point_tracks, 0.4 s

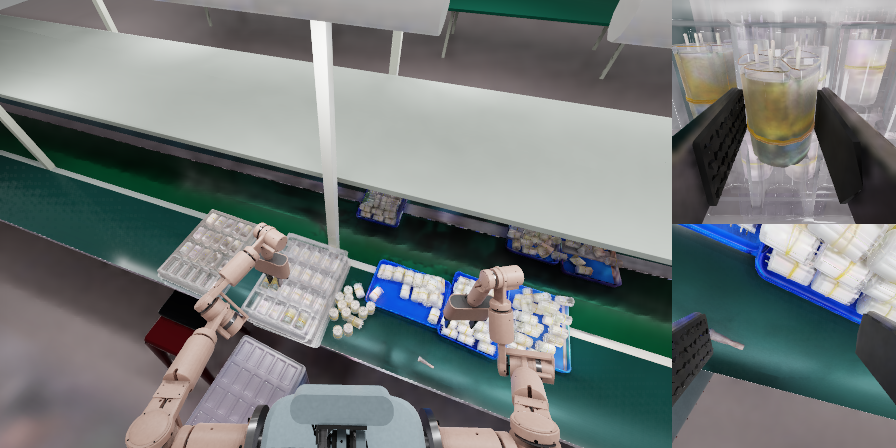R 452 369 1177, 4 64 77, 100 0 -5, 82. L -248 237 1316, 1 66 75, 93 28 -25, 38. Camera 1343, -3 -63 -77
0: (467.9, 309.9, 1.085)
1: (444.8, 324.0, 1.180)
2: (473.0, 324.3, 1.175)
10: (271.0, 265.2, 1.226)
11: (282.0, 283.8, 1.309)
12: (269.5, 279.3, 1.323)

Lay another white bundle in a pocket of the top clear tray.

0: (467.9, 309.9, 1.085)
1: (444.8, 323.9, 1.180)
2: (472.9, 324.2, 1.175)
10: (272.3, 268.1, 1.239)
11: (284.6, 286.9, 1.320)
12: (269.4, 281.4, 1.338)
